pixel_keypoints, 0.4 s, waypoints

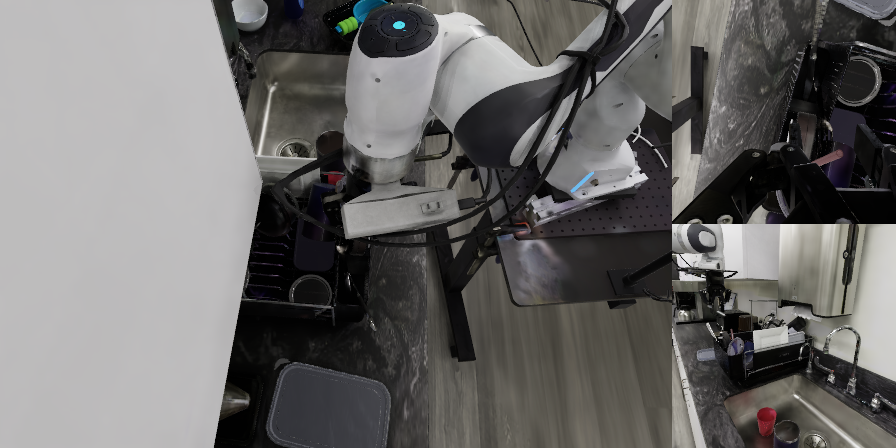R 47 7 688, -3 53 85, -99 13 -11, 44. Camera 926, 0 -46 -89

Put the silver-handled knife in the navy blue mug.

R538563457555601471511615471
